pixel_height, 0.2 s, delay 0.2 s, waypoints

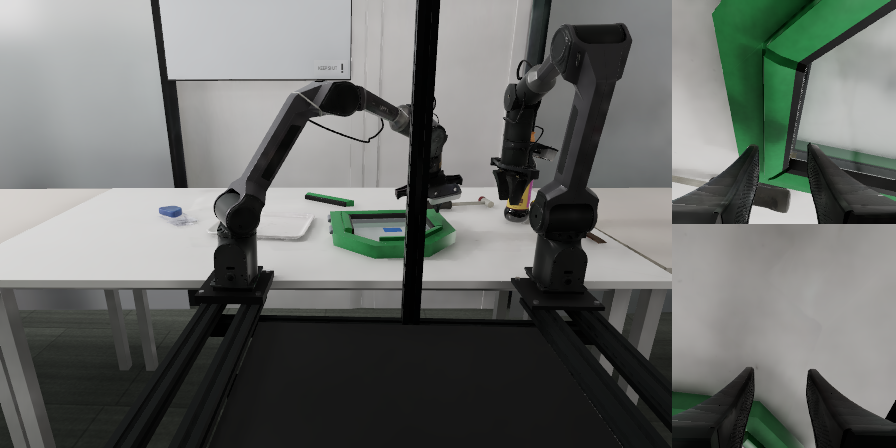R 403 270 980, 0 100 -1, 18 -1 -98, 38. L 233 322 1061, 13 91 39, -98 19 -12, 34. Camera 386, 0 32 95, 100 1 0

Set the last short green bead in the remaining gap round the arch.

R510197117500500500501 L393206072481419471501
